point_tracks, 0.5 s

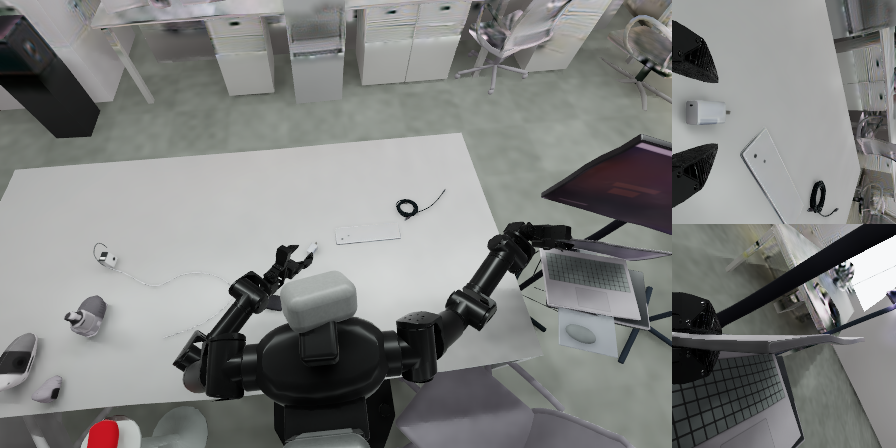R 856 70 1239, 93 19 33, -16 98 -12, 4. L -132 109 1431, 43 -43 79, 87 43 -25, 62. Camera 1415, -2 -48 -88
0: (547.5, 237.5, 1.200)
1: (571.6, 240.0, 1.240)
2: (571.1, 246.6, 1.238)
10: (289.2, 264.9, 1.336)
11: (313.0, 254.3, 1.421)
12: (296.5, 245.6, 1.441)

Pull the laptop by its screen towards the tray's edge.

0: (547.8, 233.0, 1.202)
1: (571.6, 237.4, 1.243)
2: (571.4, 242.8, 1.239)
10: (289.2, 264.9, 1.336)
11: (313.1, 254.3, 1.421)
12: (296.5, 245.6, 1.441)
